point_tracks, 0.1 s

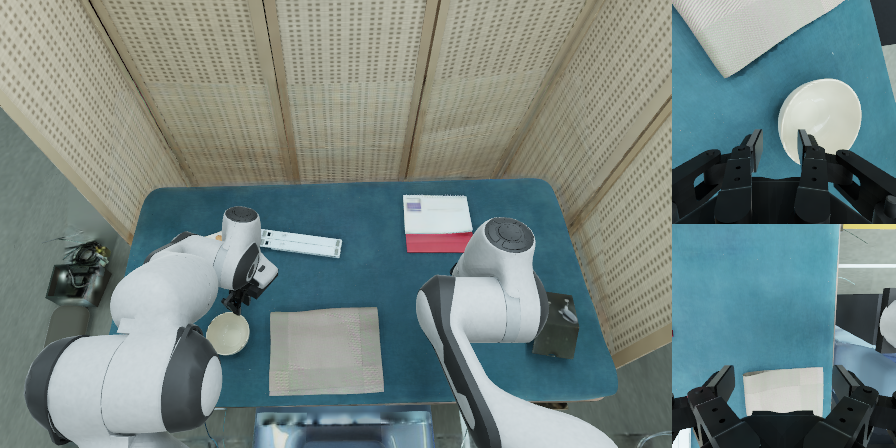R 256 185 876, 2 52 85, 0 85 -52, 85. L -254 218 1109, -15 73 67, -47 54 -70, 32. Camera 1170, -2 -50 -87
0: (471.1, 289.0, 0.773)
1: (452.6, 287.6, 0.903)
2: (460.0, 335.1, 0.848)
10: (241.8, 275.8, 1.029)
11: (235.7, 311.2, 1.091)
12: (247.8, 298.1, 1.127)

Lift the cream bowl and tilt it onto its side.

10: (241.7, 275.5, 1.032)
11: (235.4, 310.8, 1.093)
12: (247.5, 297.9, 1.130)
